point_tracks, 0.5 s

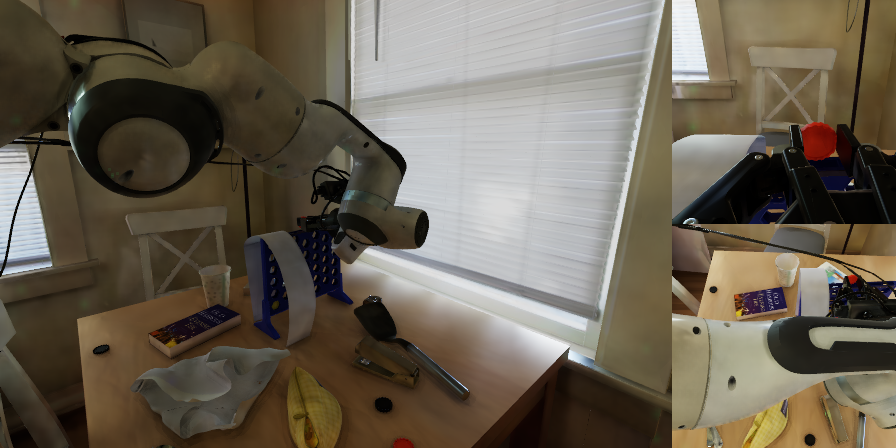R -78 -9 876, -71 -6 70, 70 -15 69, 30. Camera 461, -1 -97 -23
0: (339.0, 223.4, 0.791)
1: (298.5, 222.1, 0.858)
2: (313.4, 219.4, 0.893)

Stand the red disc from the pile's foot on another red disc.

0: (338.2, 226.8, 0.791)
1: (303.1, 224.6, 0.870)
2: (309.0, 223.3, 0.884)
